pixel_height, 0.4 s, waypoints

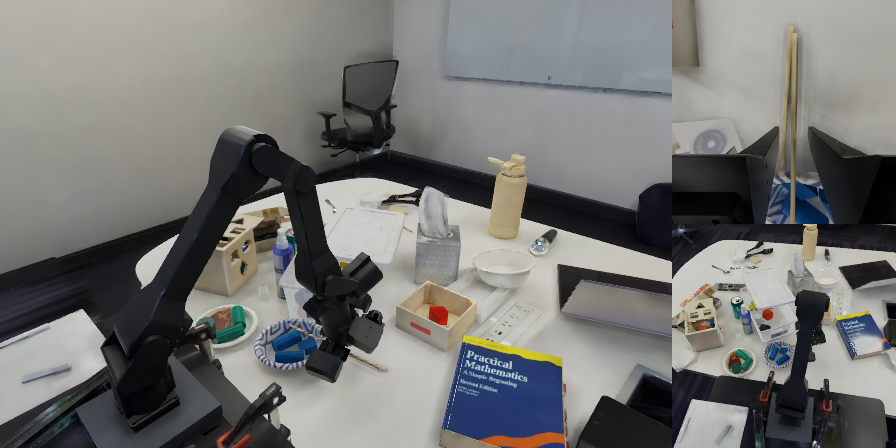R 2 608 662, 13 93 35, -43 37 -82, 26. Camera 646, -1 44 90, 100 3 0

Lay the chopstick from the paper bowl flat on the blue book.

R346351028500500500474
